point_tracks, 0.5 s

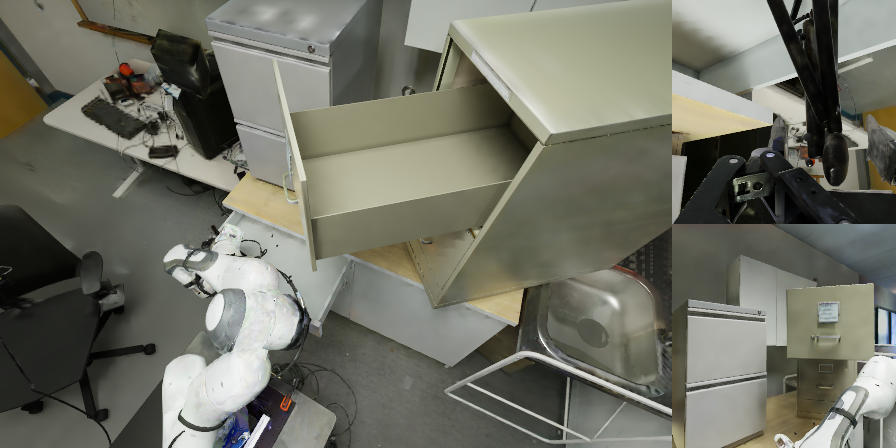R -435 43 1253, -37 -25 89, -89 37 -27, 57. Camera 1116, 0 -57 -82
0: (223.7, 244.9, 1.146)
1: (231.4, 231.5, 1.263)
2: (211.4, 239.2, 1.243)

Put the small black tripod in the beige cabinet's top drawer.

0: (223.9, 245.0, 1.145)
1: (231.9, 231.6, 1.263)
2: (211.9, 239.4, 1.242)
